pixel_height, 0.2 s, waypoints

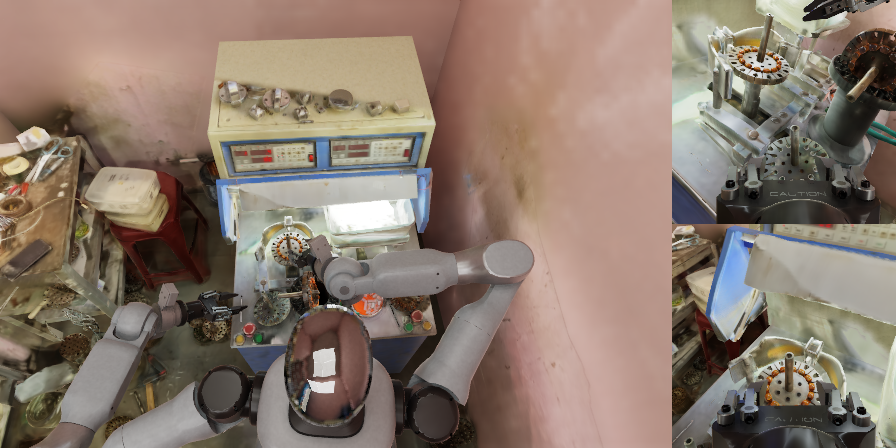R -90 1036 547, -42 65 63, 83 0 56, 56. L -262 1134 412, 72 57 40, 62 -27 -74, 56. Camera 1263, 2 86 52, 100 -2 0

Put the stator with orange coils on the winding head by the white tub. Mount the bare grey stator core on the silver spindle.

R297245222499501499499 L242301126499502499499
